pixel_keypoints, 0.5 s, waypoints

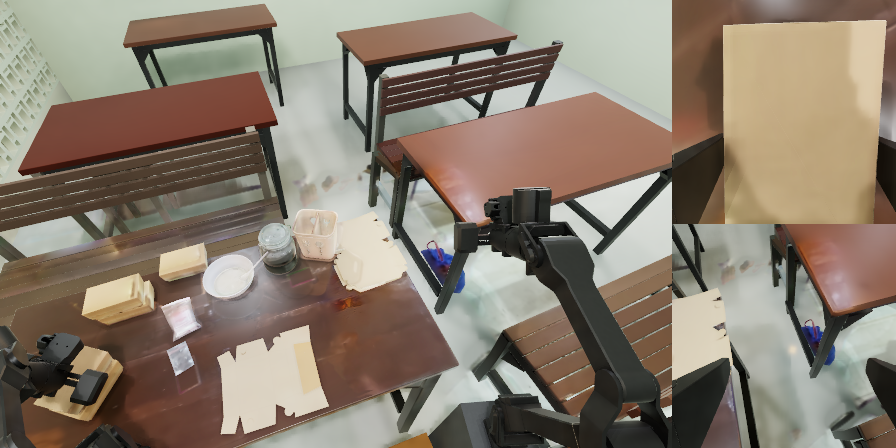R 338 16 749, -2 -14 99, 100 -4 1, 86. L -588 346 735, -17 41 90, 96 28 5, 82. Camera 854, -3 -67 -75

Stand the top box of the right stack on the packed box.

R676525500624512500670509500 L200729503259737499218722506
